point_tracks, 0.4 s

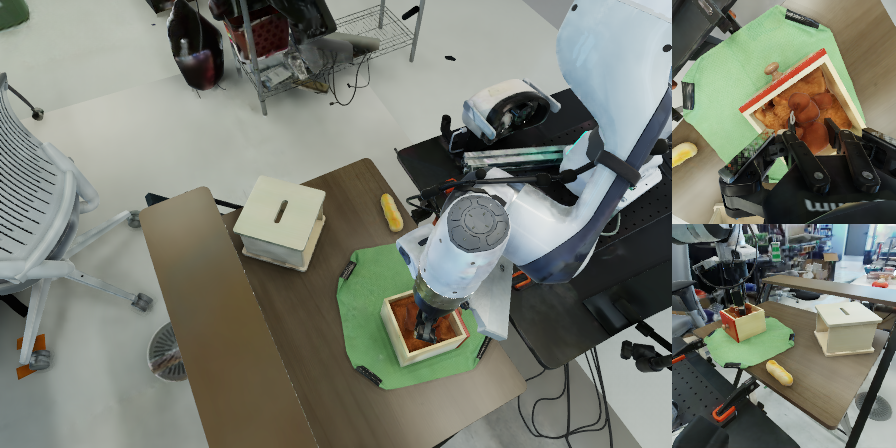R 159 171 769, 1 50 86, -27 83 -48, 42. Camera 842, 0 -50 -86
0: (436.1, 293.6, 0.666)
1: (425.9, 301.6, 0.784)
2: (420.0, 333.3, 0.754)

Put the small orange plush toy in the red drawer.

0: (435.7, 293.6, 0.665)
1: (426.2, 297.6, 0.788)
2: (418.7, 337.8, 0.750)
